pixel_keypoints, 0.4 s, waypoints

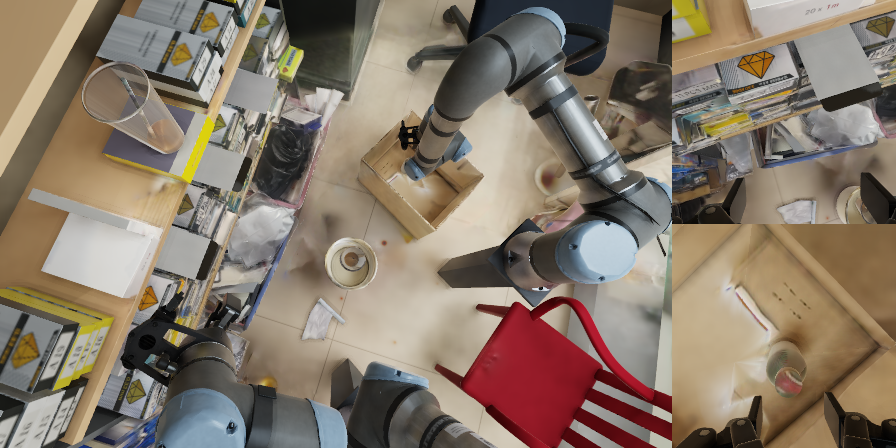R 328 -291 1321, 0 20 98, -3 -98 20, 53. L -229 180 568, -35 -5 93, 55 -82 17, 87. Camera 1410, 0 -21 -98

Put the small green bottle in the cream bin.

R582385540576417536575389537 L370693500391610501352692499
